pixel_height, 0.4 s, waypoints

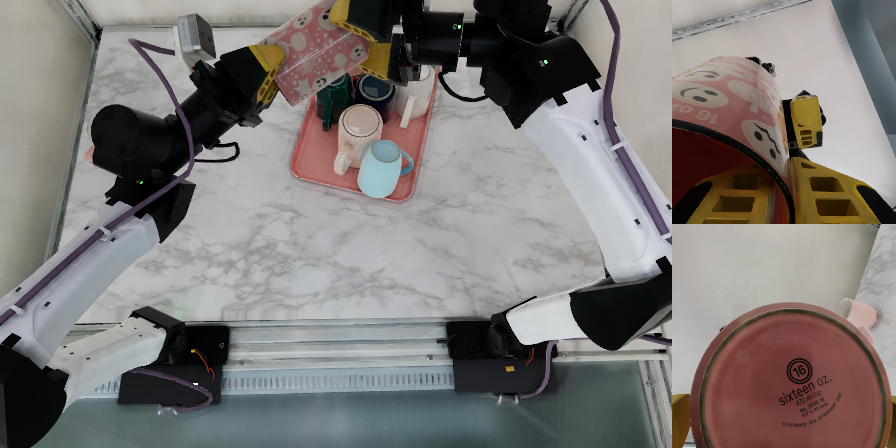R 14 402 375, -96 19 21, 24 93 28, 93. L -64 390 335, 80 -35 48, -15 -90 -40, 6. Camera 810, 0 95 32, 100 0 0

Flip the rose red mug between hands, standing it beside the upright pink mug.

R358040403493500497501 L267072421507502504494
